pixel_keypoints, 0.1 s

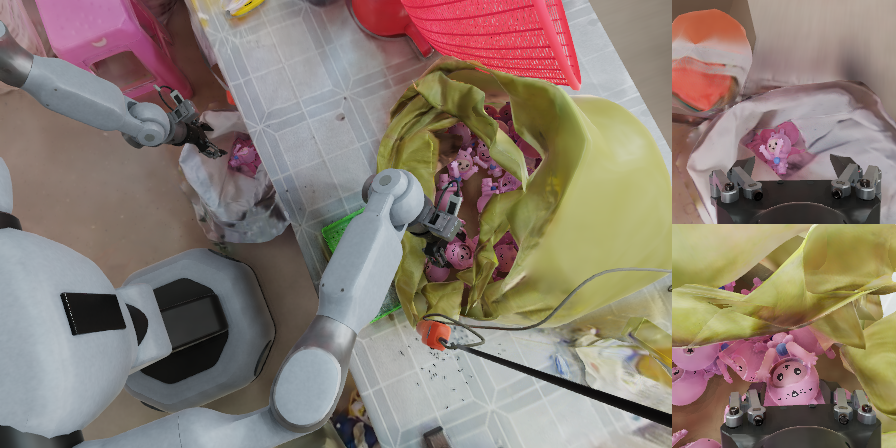R 271 67 979, 57 41 72, -48 87 -11, 60. L -345 -244 1303, 32 -3 95, 53 83 -15, 84. Camera 1054, 0 -18 -98

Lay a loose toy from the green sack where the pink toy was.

R595504464626516466611558467 L359368500394401499375355500
